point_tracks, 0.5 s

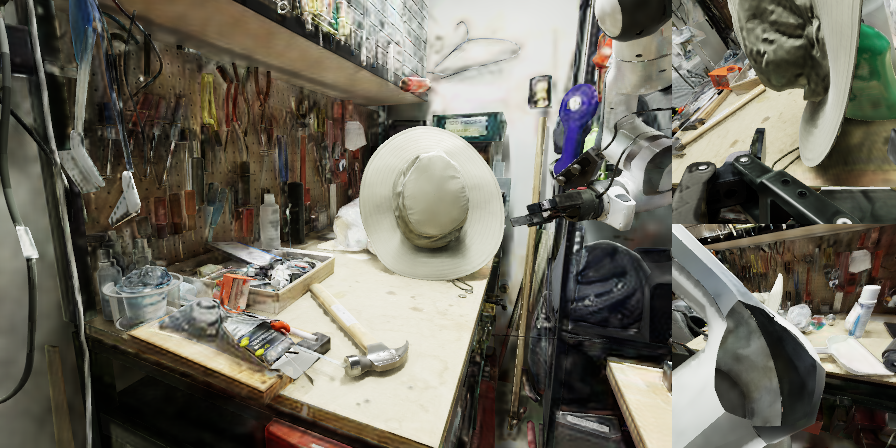R 413 -16 805, -98 19 2, 8 30 95, 88. Camera 268, -1 -98 -18
0: (571.8, 206.4, 0.803)
1: (529.4, 208.6, 0.754)
2: (509.7, 223.9, 0.857)

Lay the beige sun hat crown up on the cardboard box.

0: (570.0, 205.4, 0.812)
1: (527.6, 206.2, 0.764)
2: (508.6, 222.5, 0.866)
